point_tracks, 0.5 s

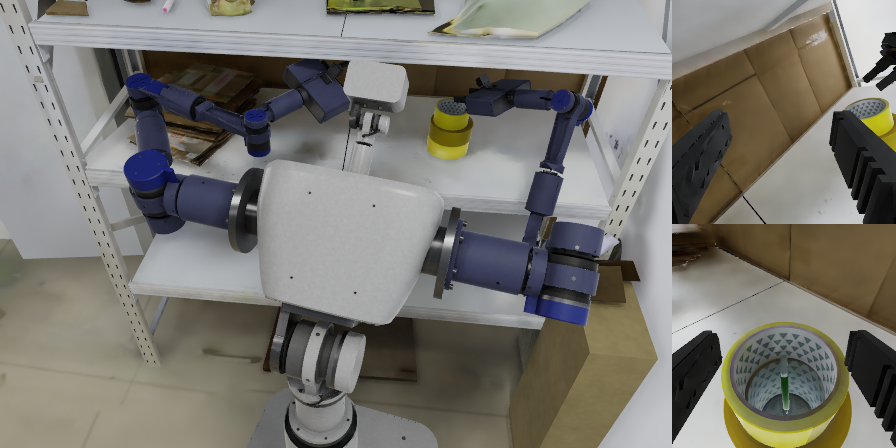R 343 -340 1509, -59 -22 77, 77 -44 46, 54. L 35 -366 1382, 74 -48 47, 62 76 -19, 43. Base. Camera 981, 0 -73 -69
0: (503.2, 97.6, 1.417)
1: (456.5, 100.1, 1.492)
2: (475.2, 90.7, 1.527)
10: (312.7, 91.0, 1.326)
11: (358.5, 82.0, 1.376)
12: (342.2, 63.2, 1.388)
base: (0.000, 0.000, 0.000)

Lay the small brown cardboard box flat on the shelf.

0: (509.6, 96.8, 1.401)
1: (460.9, 97.5, 1.472)
2: (481.2, 87.3, 1.510)
10: (312.9, 90.7, 1.330)
11: (358.3, 81.8, 1.382)
12: (341.7, 62.8, 1.393)
base: (0.000, 0.000, -0.001)
